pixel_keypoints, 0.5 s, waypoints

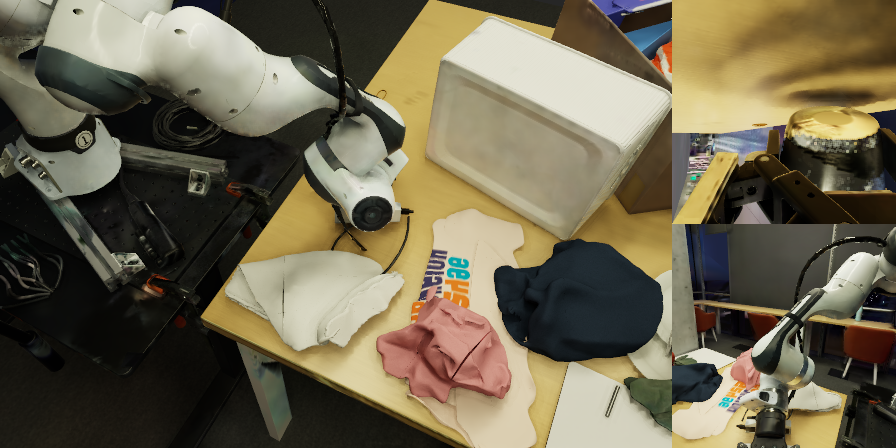R 50 -163 1110, -2 -43 90, -100 3 -1, 71. Camera 794, 0 -61 -79

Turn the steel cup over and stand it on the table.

R524418496532392496509392497
